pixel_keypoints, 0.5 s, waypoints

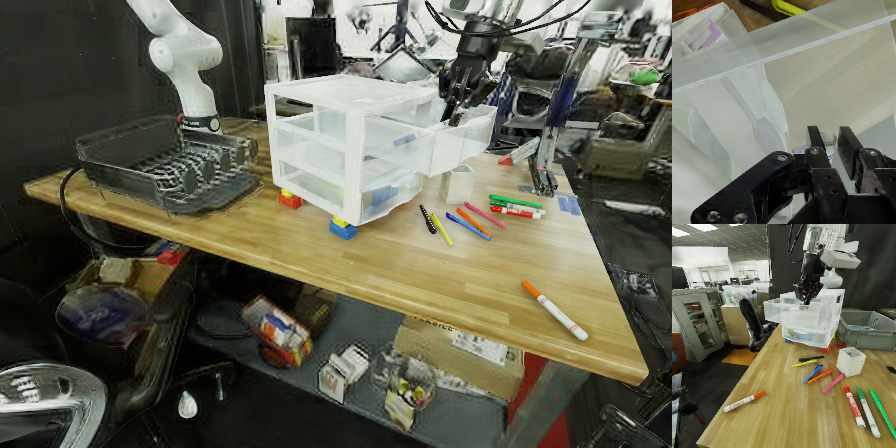R 233 -215 662, -23 88 42, 43 48 -76, 14. Camera 445, 1 -84 -54

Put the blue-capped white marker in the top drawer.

R634256528607348519614352536
